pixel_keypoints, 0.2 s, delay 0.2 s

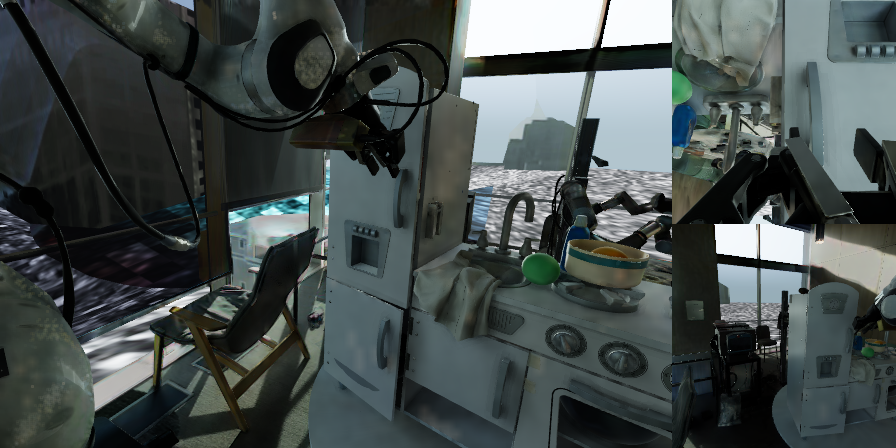R 92 -103 633, 46 58 68, -73 -19 66, 45. Camera 266, 3 -97 -24

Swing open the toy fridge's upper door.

R537392582571458577547452566
